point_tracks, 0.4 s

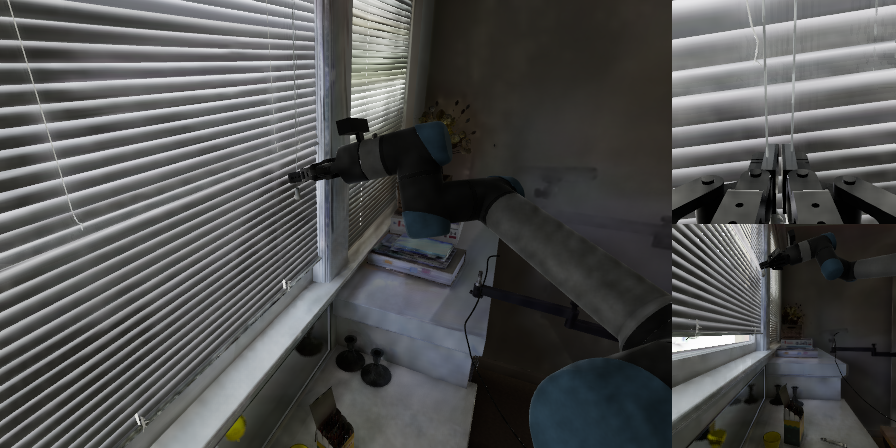R -78 -97 751, -87 14 47, 43 -23 87, 3. Camera 881, 0 -92 -40
0: (350.3, 164.1, 0.695)
1: (295.3, 177.4, 0.741)
2: (301.1, 176.1, 0.761)

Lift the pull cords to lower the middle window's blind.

0: (353.4, 154.2, 0.709)
1: (299.9, 168.0, 0.757)
2: (304.8, 166.7, 0.775)
